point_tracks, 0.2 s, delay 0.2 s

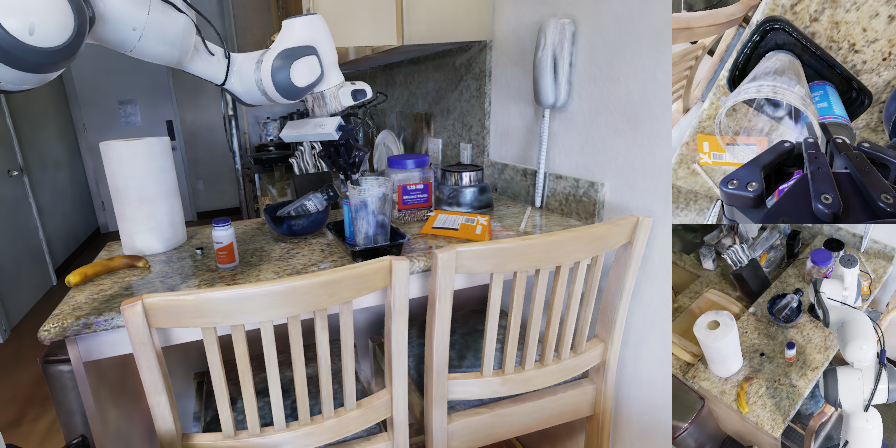R 37 -90 948, 29 83 49, -78 -9 62, 5. Camera 347, -8 -95 -29
0: (337.1, 132.4, 0.890)
1: (357.4, 183.2, 0.940)
2: (348.1, 182.9, 0.956)

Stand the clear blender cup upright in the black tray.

0: (336.3, 134.1, 0.891)
1: (361.1, 185.2, 0.933)
2: (342.7, 184.5, 0.964)
